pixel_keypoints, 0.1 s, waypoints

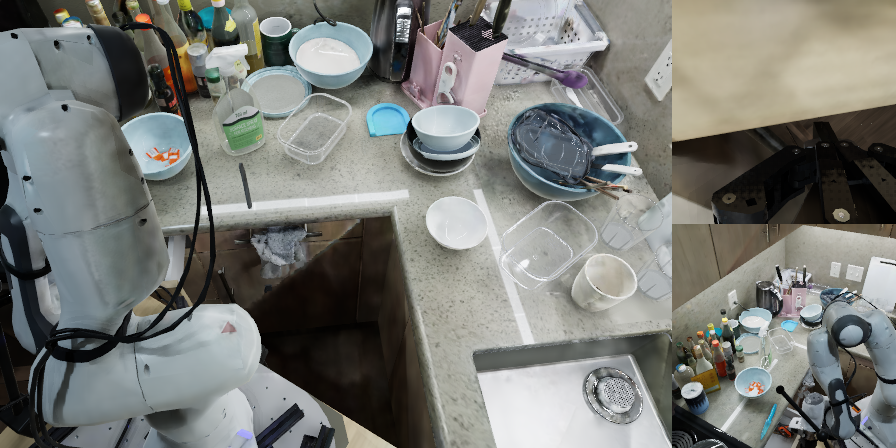R -532 227 997, -29 63 72, -49 55 -68, 0. Camera 880, 0 -54 -84

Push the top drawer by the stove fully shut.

R246599514254640511249647515
